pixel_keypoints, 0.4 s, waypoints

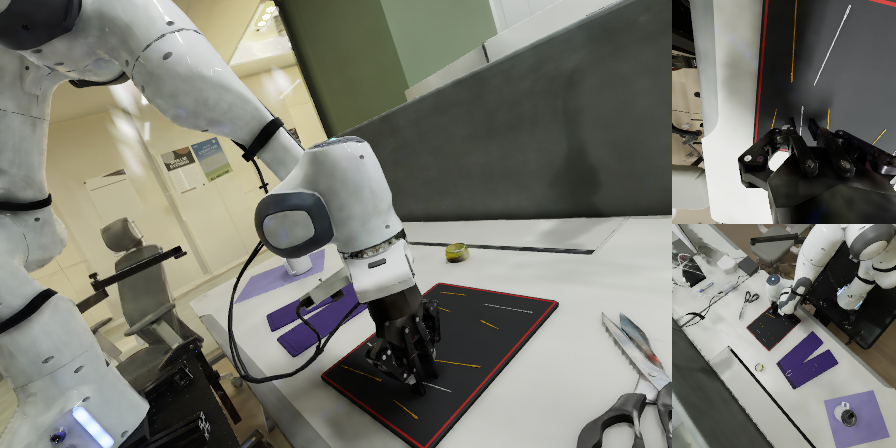R 122 215 484, 37 91 19, 70 -40 59, 30. Camera 353, -37 -91 -20

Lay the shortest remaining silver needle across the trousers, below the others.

R562620493581748497599714493
